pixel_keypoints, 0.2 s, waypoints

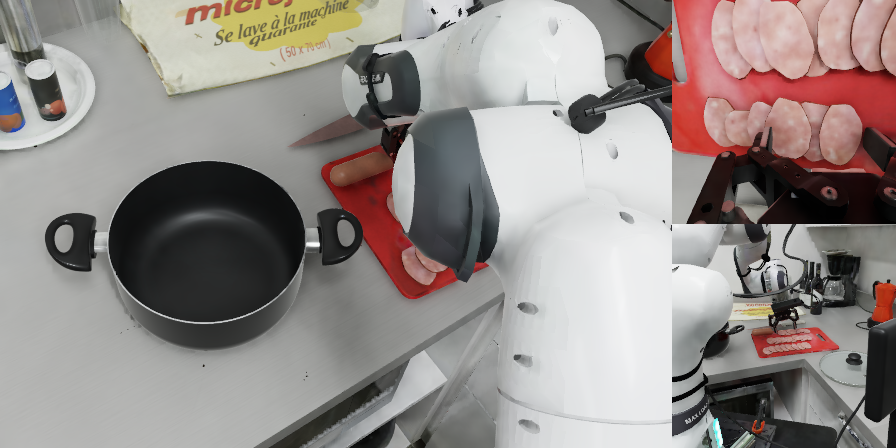R 139 -116 1133, 5 51 86, -88 43 -20, 87. Camera 857, 10 -57 -81

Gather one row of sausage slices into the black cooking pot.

R598313498623365499563409498
